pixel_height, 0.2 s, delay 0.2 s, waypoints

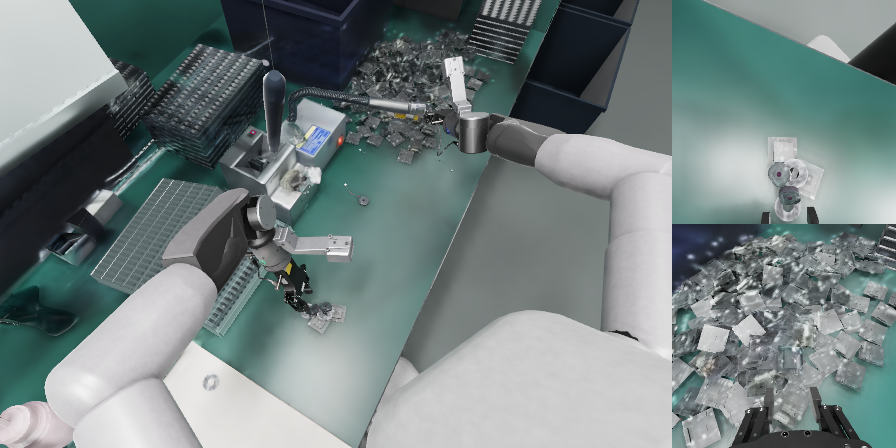R 268 795 768, -8 62 78, 99 -3 12, 34. L -64 822 266, 32 92 -24, -13 -20 -97, 36. Camera 879, 0 88 48, 100 0 0

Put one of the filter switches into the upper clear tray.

R439130084488481491501 L310306031499500500499
